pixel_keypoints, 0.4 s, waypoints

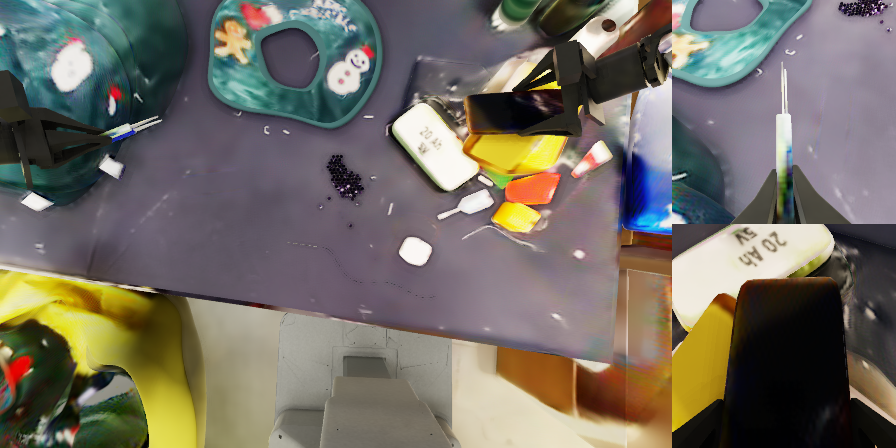R 297 -179 536, -62 14 78, -5 -99 14, 70. L -329 -121 476, 73 -20 66, 36 92 -12, 9. Camera 583, -3 -12 -99

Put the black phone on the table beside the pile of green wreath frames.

R689315413605392433601344422 L149377500269382501265362499
